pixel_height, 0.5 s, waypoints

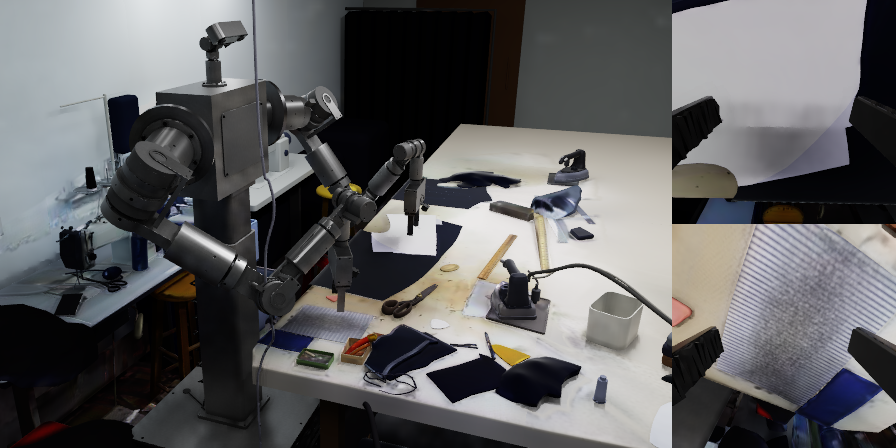R 6 811 1614, -4 100 4, 13 5 -99, 96. L 281 812 2189, -1 100 0, -31 0 -95, 96. Camera 886, 0 34 94, 100 0 0

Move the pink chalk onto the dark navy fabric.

R329324093495495495501
